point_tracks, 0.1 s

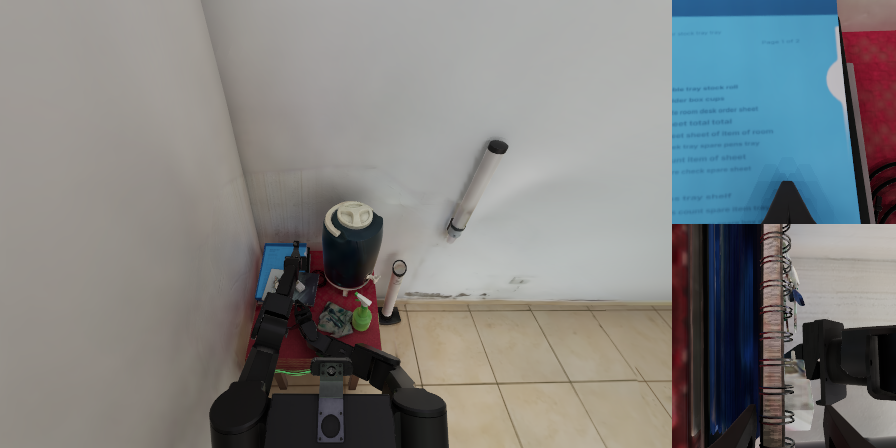R -172 355 1220, -45 -68 57, 5 -66 -75, 35. L -191 193 1377, 0 9 100, 100 3 0, 0. Camera 1228, 3 -69 -72
0: (308.1, 328.3, 1.151)
1: (297.7, 306.7, 1.241)
2: (297.0, 301.3, 1.200)
10: (294.5, 263.8, 1.258)
11: (300.0, 262.6, 1.377)
12: (296.0, 262.5, 1.377)

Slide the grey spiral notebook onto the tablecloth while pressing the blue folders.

0: (303.1, 330.0, 1.150)
1: (294.4, 307.9, 1.242)
2: (293.6, 302.3, 1.201)
10: (294.5, 264.7, 1.261)
11: (299.8, 264.1, 1.381)
12: (295.9, 264.0, 1.380)
